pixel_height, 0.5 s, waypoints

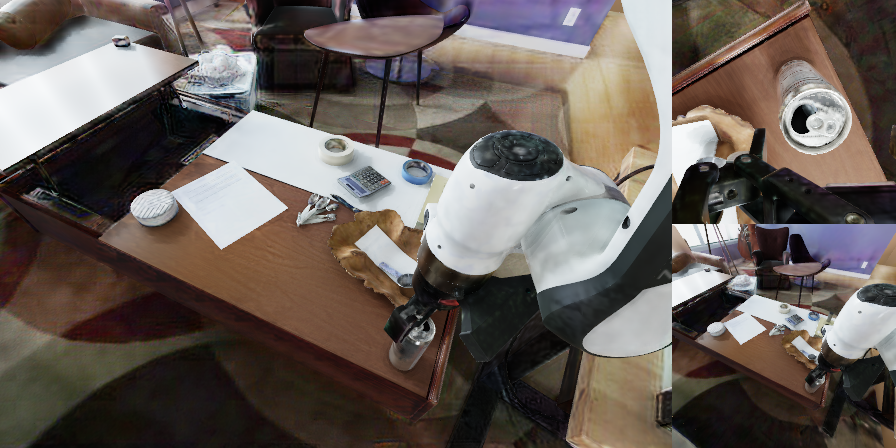R 153 507 226, -1 100 0, -80 -1 -60, 88. Camera 679, 3 76 65, 100 -4 0

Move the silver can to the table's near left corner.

R430309223500500498499
